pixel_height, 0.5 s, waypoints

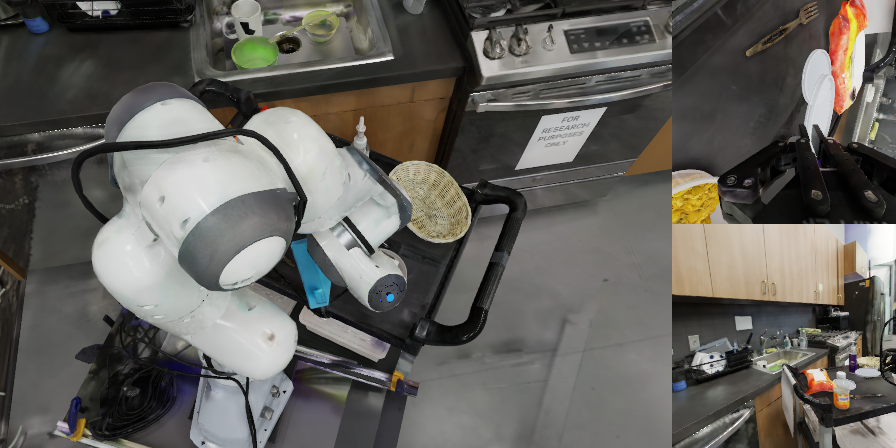R -19 989 568, -30 64 70, -25 -77 59, 12. Camera 1078, 0 86 51, 100 0 0

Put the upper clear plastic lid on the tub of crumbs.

R373278098514529502488
